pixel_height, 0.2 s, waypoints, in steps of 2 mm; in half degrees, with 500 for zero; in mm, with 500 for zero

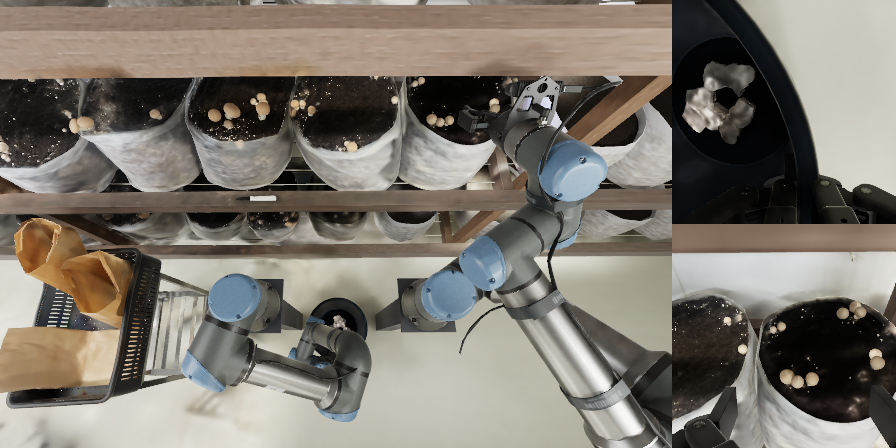R 326 549 476, -2 53 84, 100 0 3, 88. L -39 1676 -67, 6 98 17, -33 18 -93, 8. Camera 1931, 0 94 35, 100 0 0

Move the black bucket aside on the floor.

L335346127500484500493
